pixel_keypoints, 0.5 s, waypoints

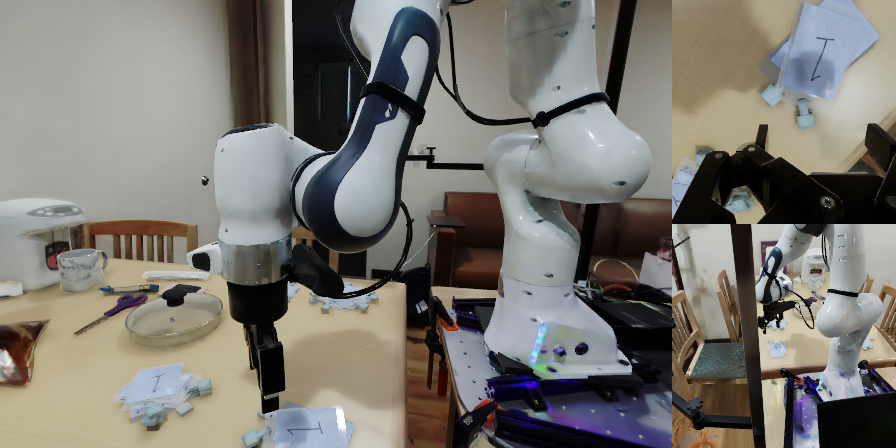R -101 225 470, -1 97 24, 39 22 -89, 85. Camera 417, 1 -97 -23

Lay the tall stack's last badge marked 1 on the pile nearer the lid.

R409703498407789461421831575
